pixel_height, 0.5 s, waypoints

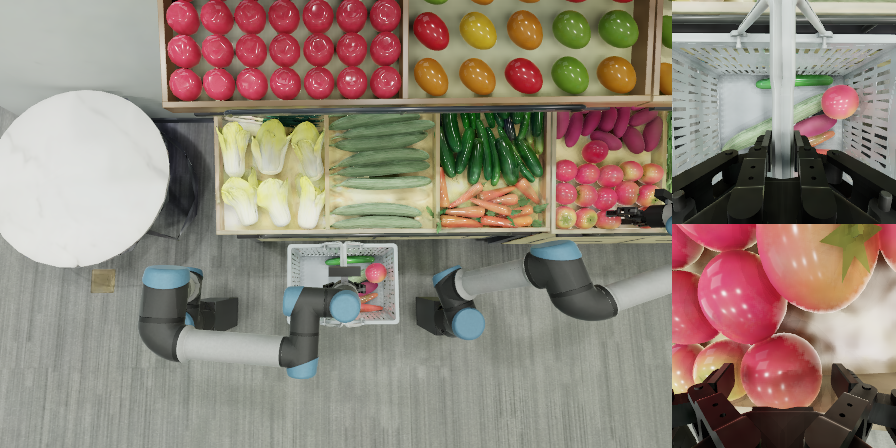R 989 1369 216, -44 89 10, 86 45 -24, 85. L 22 1256 -17, 0 98 18, 100 0 1, 17. Camera 1651, 0 99 14, 100 0 0

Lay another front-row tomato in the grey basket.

R609217263500500498501 L344284394500500500483
